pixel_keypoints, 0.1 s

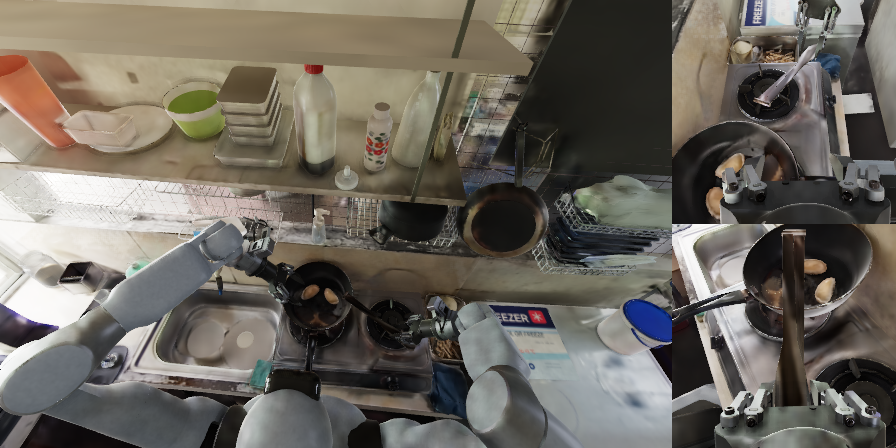R 191 354 931, -57 35 75, 50 -57 65, 37. L -106 209 854, 58 57 58, -5 73 -68, 70. Camera 1383, 2 -68 -73

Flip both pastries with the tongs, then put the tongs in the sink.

R576649508547660517549652491 L437575500463622504467586496
